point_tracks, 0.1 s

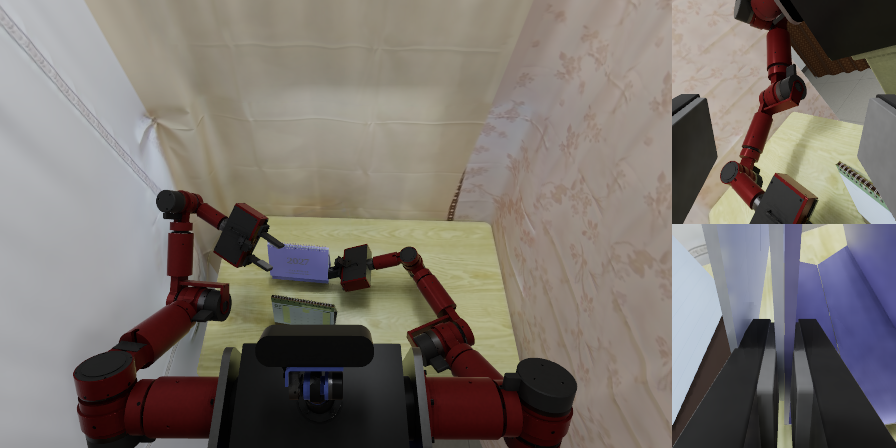R -29 163 1247, -91 24 33, 9 -66 75, 4. L -165 82 981, 83 50 -23, -46 86 21, 58. Camera 1229, -1 -54 -84
0: (361.4, 266.3, 1.208)
1: (326.8, 276.5, 1.238)
2: (327.6, 271.0, 1.256)
10: (236.1, 232.1, 1.009)
11: (265.6, 268.4, 0.989)
12: (278.6, 242.8, 0.973)

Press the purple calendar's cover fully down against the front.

0: (360.4, 267.5, 1.212)
1: (326.3, 277.7, 1.246)
2: (326.9, 273.0, 1.260)
10: (236.1, 232.0, 1.008)
11: (265.5, 268.4, 0.989)
12: (278.5, 242.7, 0.973)
